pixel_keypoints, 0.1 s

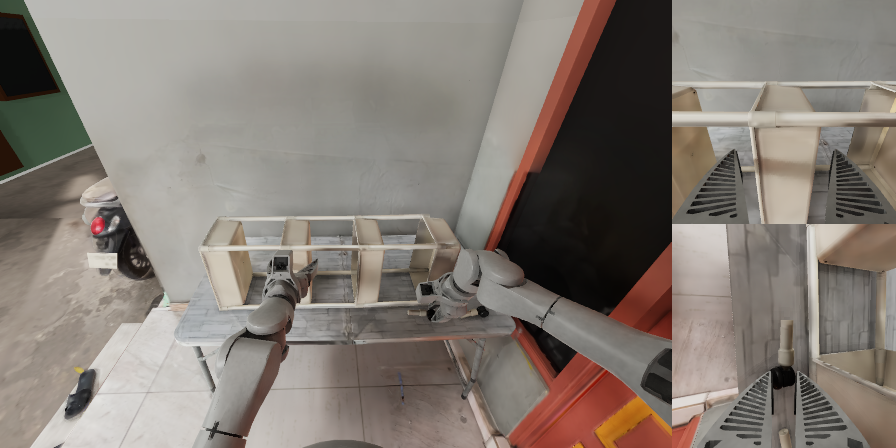R 306 279 849, 0 57 82, 0 -82 57, 29. L -122 115 801, -1 -23 97, 100 0 1, 119. Base. Camera 733, 1 -84 -55

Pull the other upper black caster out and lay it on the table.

R610616499599651493594620504 L452586489483559490433559490 B500500500
